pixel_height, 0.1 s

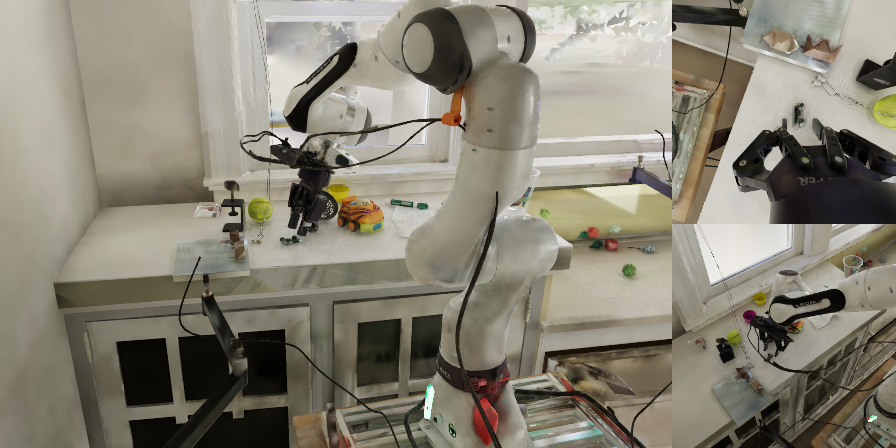R -90 487 1237, -30 94 -16, -49 0 87, 49. Camera 523, 0 36 93, 100 0 0

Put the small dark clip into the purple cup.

R296234023499501500501
